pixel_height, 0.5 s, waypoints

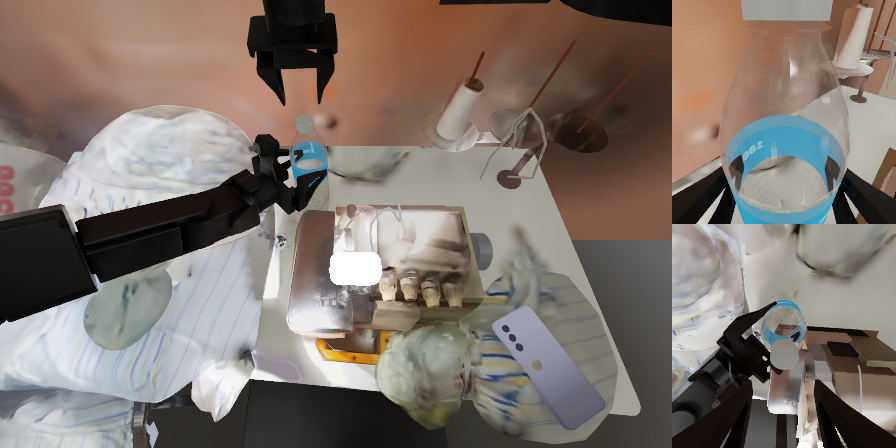R -51 281 370, 0 100 0, 100 0 6, 47. L -49 431 372, 72 14 68, 69 0 -73, 64. Base. Camera 577, 0 87 49, 100 0 0

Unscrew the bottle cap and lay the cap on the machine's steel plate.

R304117254499501501501 L310165146500500500460 B500500500
